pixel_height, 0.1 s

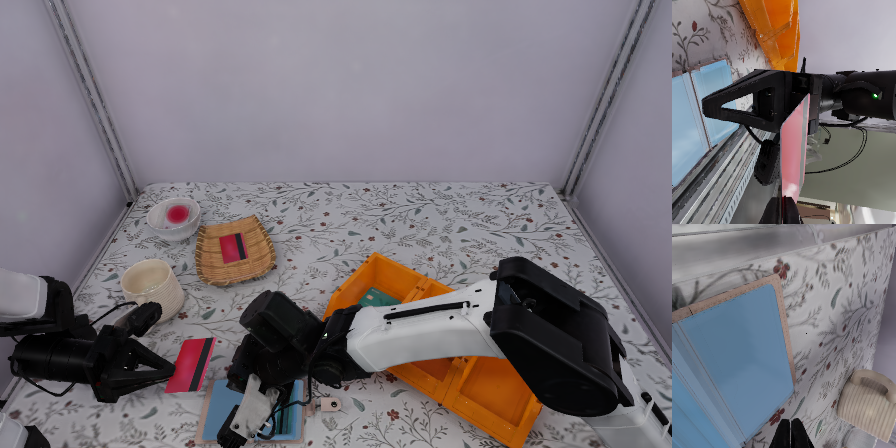R -171 621 346, -72 68 13, -66 -74 13, 0. L -251 544 322, 99 17 -4, 17 -99 1, 1. Camera 668, -1 65 76, 100 2 0

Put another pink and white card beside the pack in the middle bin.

R243372080500498504512 L165371124500500500499
